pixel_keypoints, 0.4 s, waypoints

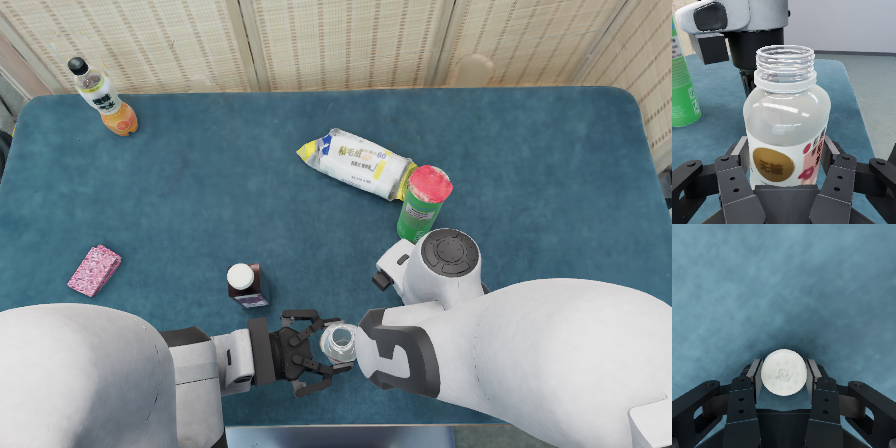R 149 169 852, 4 41 91, 73 -64 26, 37. L 7 200 759, 93 -7 35, 21 90 -39, 58. Camera 875, -2 -39 -92

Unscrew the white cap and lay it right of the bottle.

R590609500575638508583627496 L433698500508711502500650498
